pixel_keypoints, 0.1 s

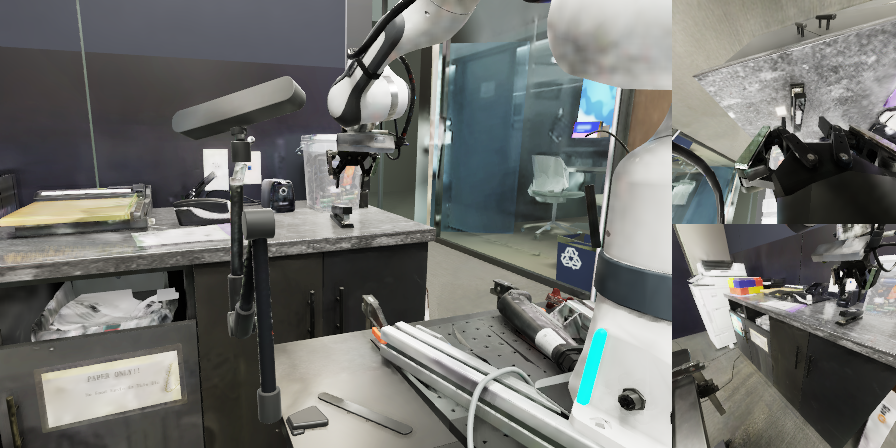R 36 -105 1147, -9 81 58, -99 -1 -15, 62. Camera 246, 0 -98 -20

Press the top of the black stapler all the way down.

R515384506526443509494444505
